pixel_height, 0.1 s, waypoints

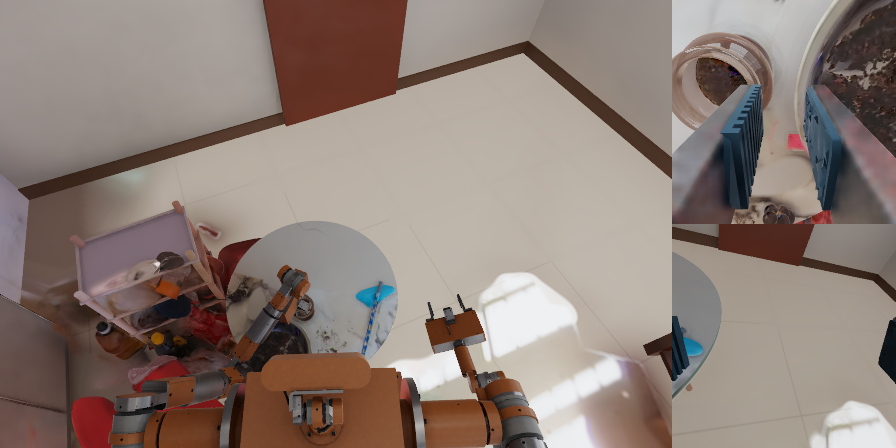R 328 1212 481, -5 35 93, 95 -29 16, 88. L -173 1299 497, 0 100 -1, -40 -1 -92, 19. Camera 1470, -2 83 55, 100 2 0

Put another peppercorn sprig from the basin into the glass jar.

L295312162501487501499
